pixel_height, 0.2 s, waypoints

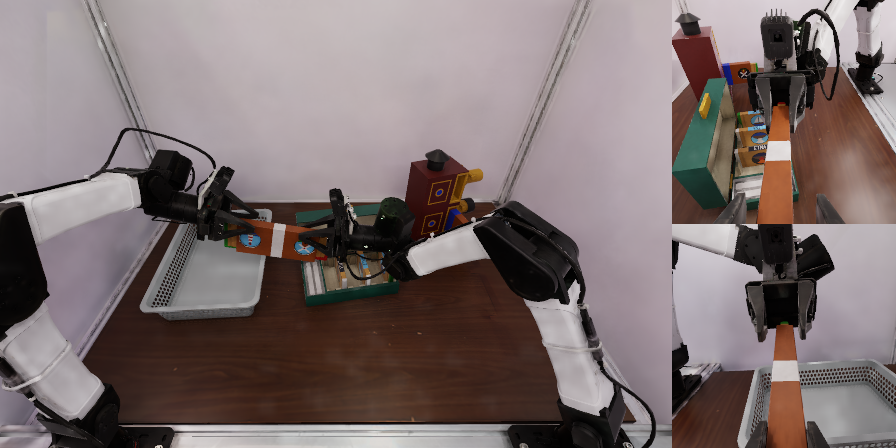R -65 443 511, -99 -12 -1, -2 4 100, 21. L -176 408 506, 96 27 1, 1 0 -100, 42. Camera 659, 0 63 77, 100 0 0

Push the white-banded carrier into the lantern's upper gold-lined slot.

R314233219503500503479 L229221256498501501501
